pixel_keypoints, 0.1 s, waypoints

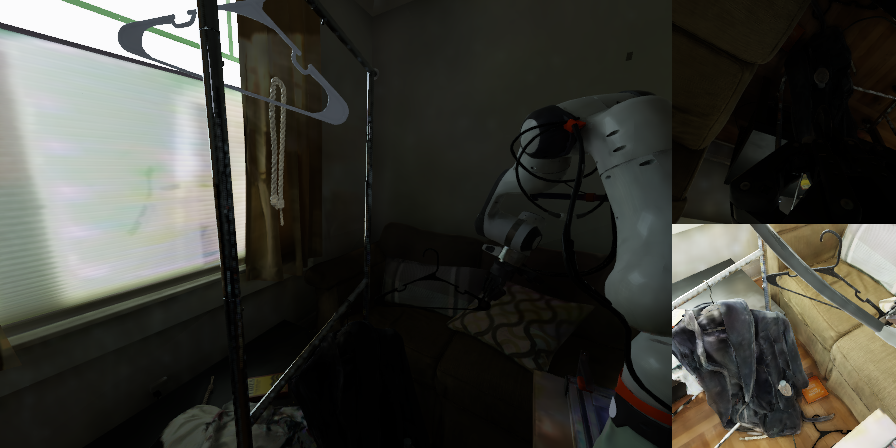R 532 284 969, -36 90 22, -17 17 -97, 7. Camera 824, 0 -98 -19

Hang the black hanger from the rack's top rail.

R672534423651578424653581434
